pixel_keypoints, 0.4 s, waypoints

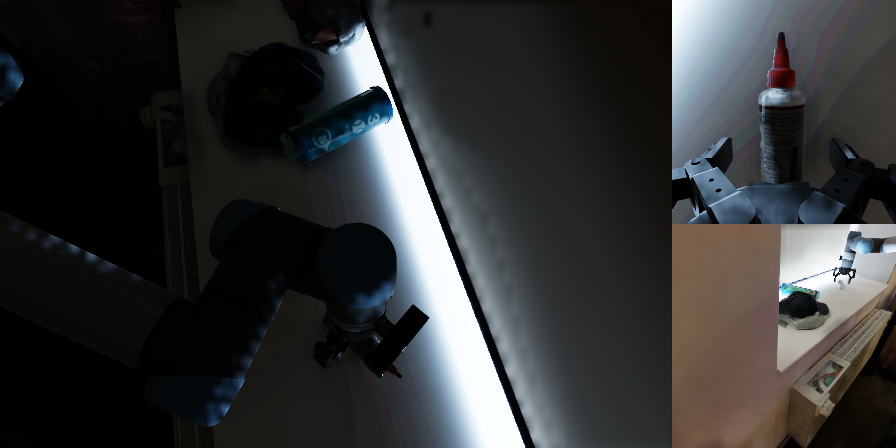R 28 167 664, 2 46 89, -68 66 -32, 85. Camera 702, 0 -45 -89

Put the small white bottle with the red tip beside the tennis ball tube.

R519626507540622506495697506
